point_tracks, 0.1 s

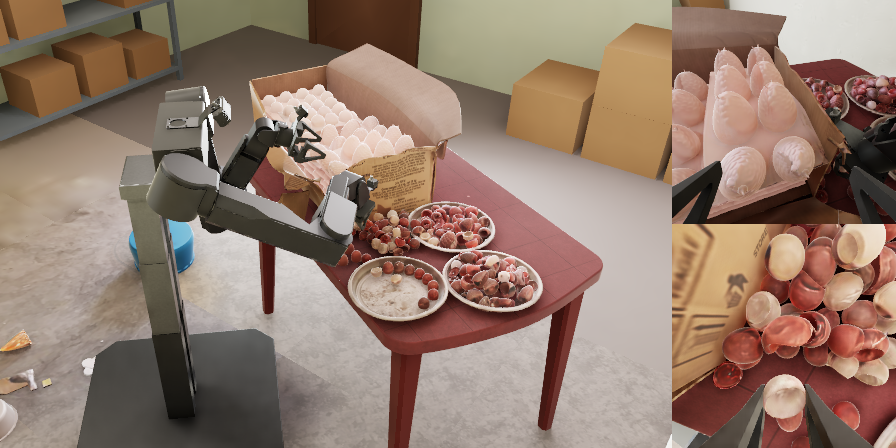R 66 1 2034, 14 66 73, 81 36 -47, 29. L -48 -225 2016, 92 23 32, 14 57 -81, 99. Camera 1217, 0 -83 -56
0: (353.6, 196.1, 1.946)
1: (351.7, 221.5, 2.046)
2: (365.4, 227.4, 2.022)
10: (280.7, 135.7, 1.978)
11: (322.0, 156.9, 1.968)
12: (317.2, 137.5, 2.065)

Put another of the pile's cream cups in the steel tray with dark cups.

0: (354.1, 197.8, 1.936)
1: (352.9, 223.6, 2.034)
2: (365.2, 229.0, 2.013)
